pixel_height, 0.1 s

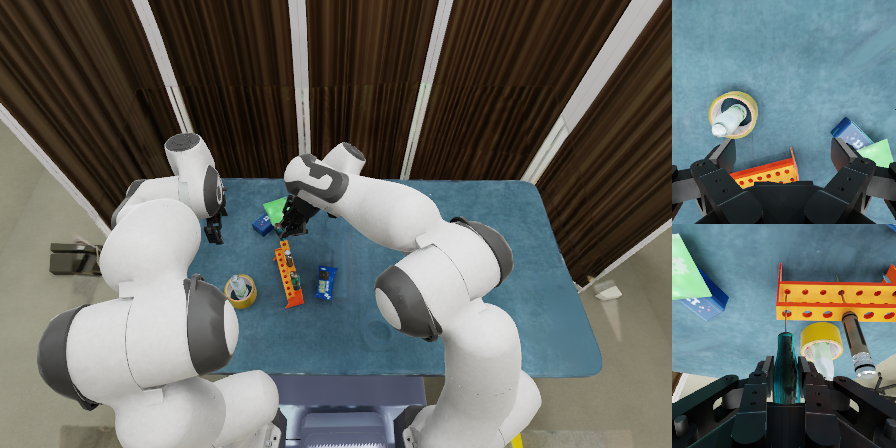R -143 947 600, -58 79 -18, 30 1 -95, 22. L -309 901 574, 0 100 0, -4 0 100, 85. Camera 1133, 1 84 55, 100 -1 0

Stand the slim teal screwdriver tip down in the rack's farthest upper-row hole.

R284229186500500501478 L222228232500500500499
